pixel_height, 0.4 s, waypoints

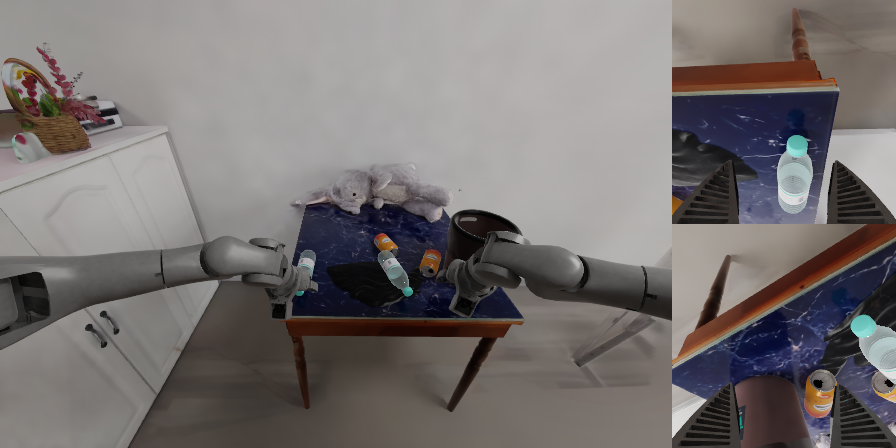R 357 552 514, 21 80 57, -85 -14 51, 95. L -112 582 536, 6 81 58, -100 2 8, 94. Base. Camera 696, 0 54 84, 100 0 0

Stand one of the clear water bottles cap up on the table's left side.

R456287144500500500501 L300288114500500500501 B520502499
